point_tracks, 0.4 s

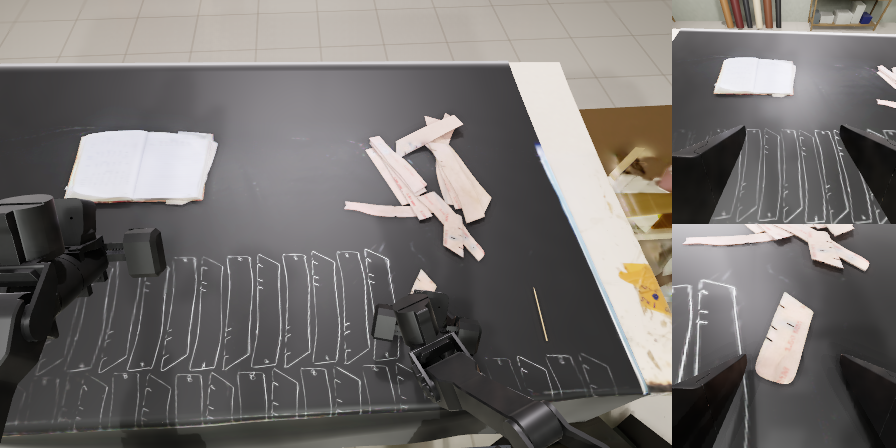R 167 172 872, 12 -24 96, 98 16 -9, 86. L -324 20 657, -3 -31 95, 100 -5 1, 86. Camera 851, 0 -52 -85
0: (426.9, 344.1, 0.756)
1: (395.1, 308.4, 0.876)
2: (450.0, 317.9, 0.867)
10: (69.8, 272.1, 0.543)
11: (150.2, 236.2, 0.658)
12: (76.9, 239.9, 0.656)

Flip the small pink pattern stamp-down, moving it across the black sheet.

0: (426.4, 344.7, 0.759)
1: (394.7, 309.2, 0.879)
2: (449.4, 318.6, 0.870)
